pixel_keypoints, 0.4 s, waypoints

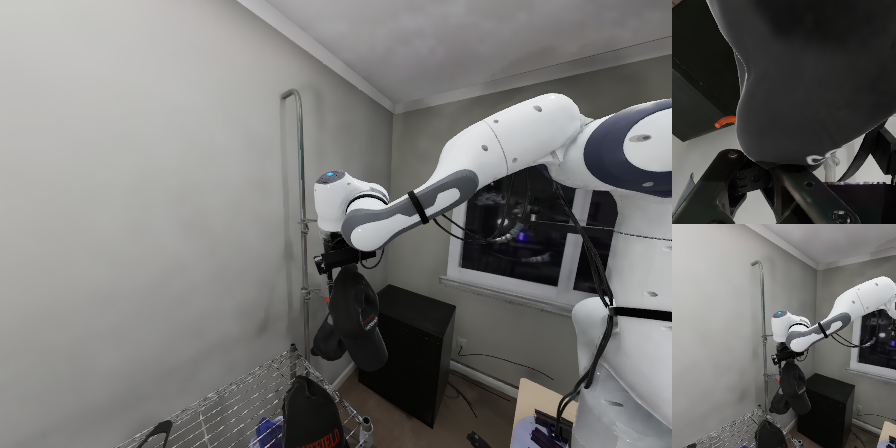R 9 164 689, 6 79 60, -95 23 -21, 65. Camera 633, 0 -99 -16

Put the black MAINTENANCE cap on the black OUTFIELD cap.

R468600535496634470477654473
